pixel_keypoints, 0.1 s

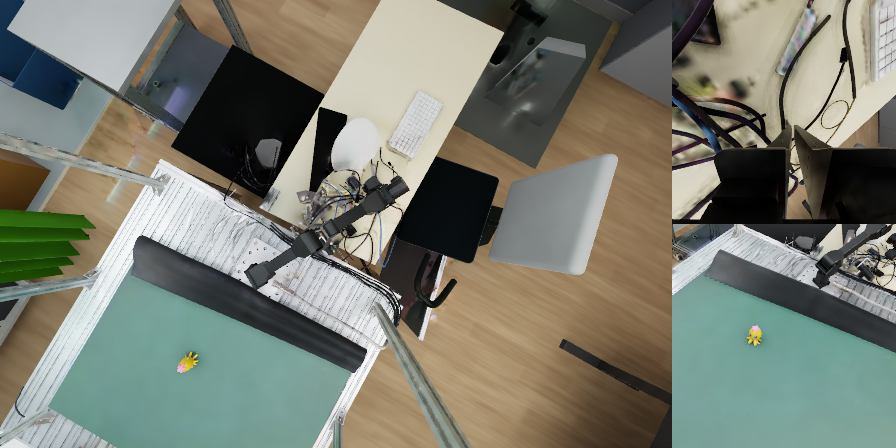R 207 -131 977, 29 -27 92, 75 -53 -39, 2. Camera 969, 0 -4 -100

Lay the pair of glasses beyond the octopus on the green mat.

R545461491547455490549453494
